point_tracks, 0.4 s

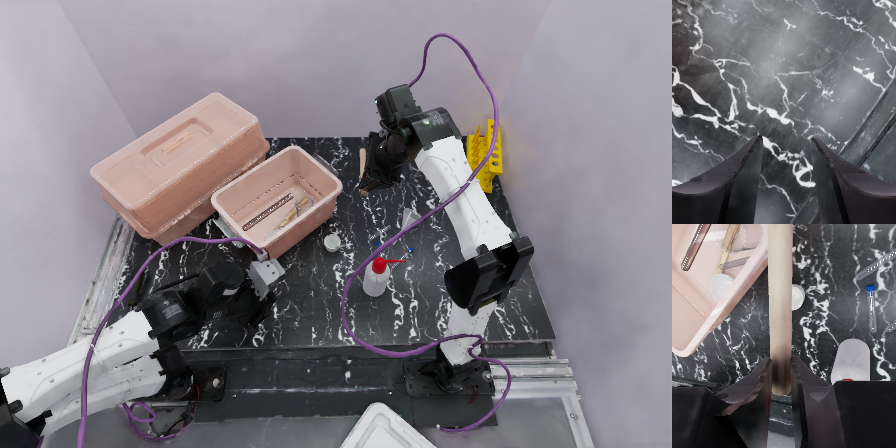R 67 -91 811, -31 12 94, 93 26 27, 14. L -158 181 827, 58 1 82, 60 67 -43, 38. Camera 897, 2 -54 -84
0: (390.5, 168.9, 0.698)
1: (359.2, 180.8, 0.806)
2: (373.0, 185.3, 0.815)
10: (222.2, 314.1, 0.729)
11: (273.0, 313.8, 0.815)
12: (259.8, 294.3, 0.840)

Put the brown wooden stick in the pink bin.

0: (355.5, 175.3, 0.712)
1: (334.7, 184.5, 0.825)
2: (342.4, 188.5, 0.829)
10: (222.5, 313.4, 0.731)
11: (273.3, 311.9, 0.816)
12: (259.7, 292.6, 0.841)
